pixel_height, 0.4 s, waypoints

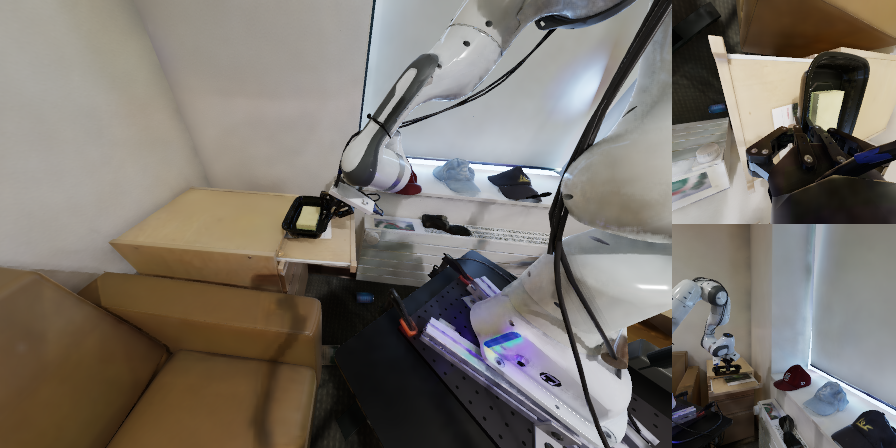R -10 411 542, -44 90 5, -89 -44 11, 10. Camera 480, 3 63 78, 100 -5 0

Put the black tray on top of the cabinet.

R288209071500497500490
